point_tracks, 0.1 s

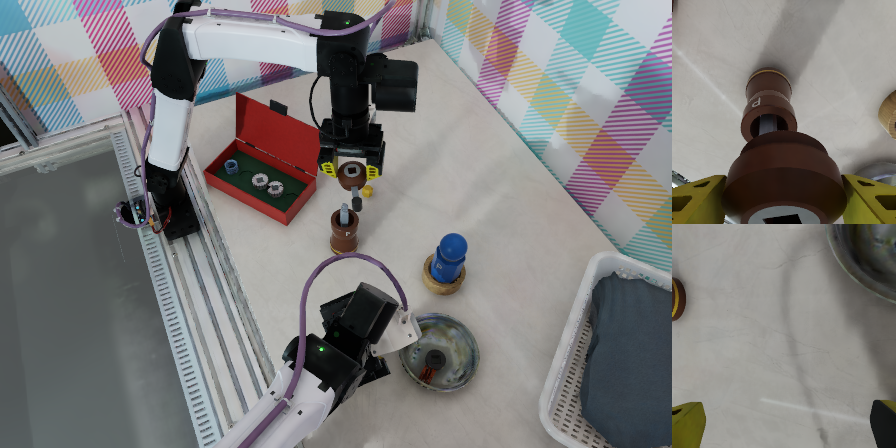R 36 174 813, 17 1 98, 40 91 -8, 78. L 28 -88 874, 5 65 76, 98 9 -15, 52. Camera 865, 0 -56 -83
0: (347.4, 350.9, 0.695)
1: (346.2, 304.6, 0.817)
2: (371.3, 361.8, 0.809)
10: (350.1, 115.9, 0.783)
11: (373.2, 174.3, 0.869)
12: (332.0, 171.1, 0.880)

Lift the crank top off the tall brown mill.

0: (341.9, 338.2, 0.697)
1: (343.8, 292.3, 0.818)
2: (375.9, 346.1, 0.808)
10: (350.2, 96.4, 0.794)
11: (371.9, 153.8, 0.882)
12: (338.6, 148.0, 0.898)
